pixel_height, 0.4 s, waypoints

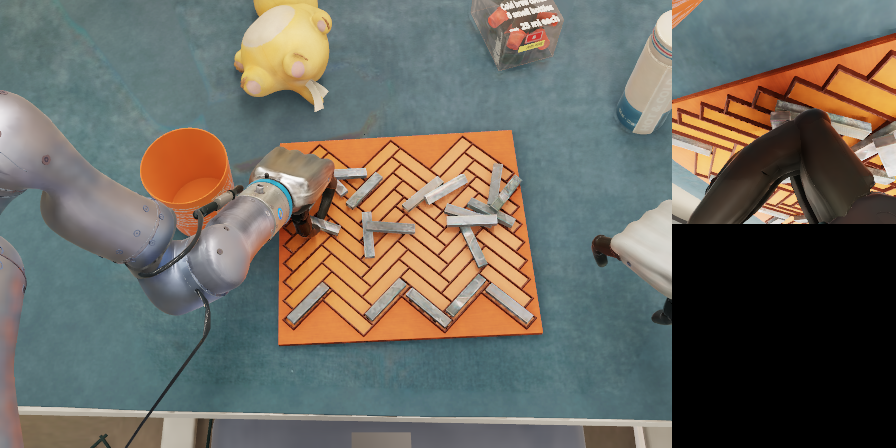R 272 776 292, -28 94 -21, -60 0 80, 71, tips -38 85 122, -51 143 130, -52 80 88, -62 79 67, -76 79 55. L -77 846 414, 34 90 -29, 37 15 91, 11, tips 15 98 105, 38 116 131, 41 76 89, 54 80 72, 68 78 57. Camera 862, -6 90 44, 100 6 0

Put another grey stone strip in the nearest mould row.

R632288087500500500505t500501499i500499500 L322227040500501499489
